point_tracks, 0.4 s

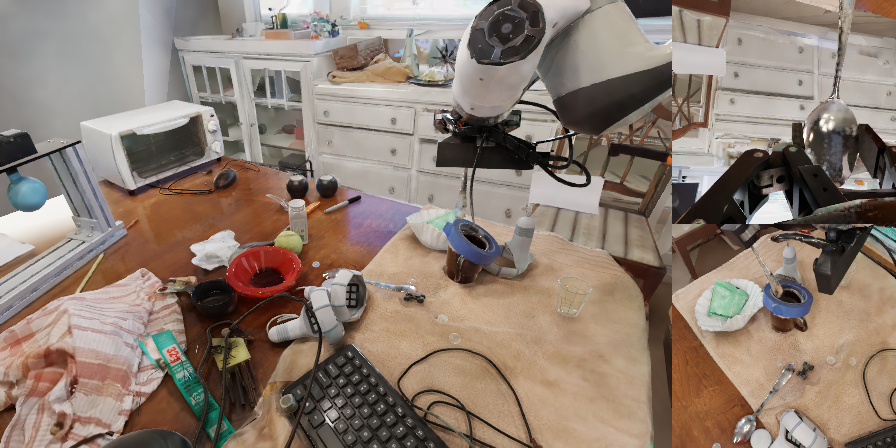R 256 -172 689, 26 6 96, -96 -10 26, 43. Camera 513, -3 -85 -53
0: (478.4, 111.0, 0.574)
1: (488.8, 134.0, 0.681)
2: (453.6, 133.0, 0.698)

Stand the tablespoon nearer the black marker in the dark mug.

0: (498.2, 110.8, 0.566)
1: (497.4, 132.6, 0.676)
2: (484.0, 132.0, 0.683)
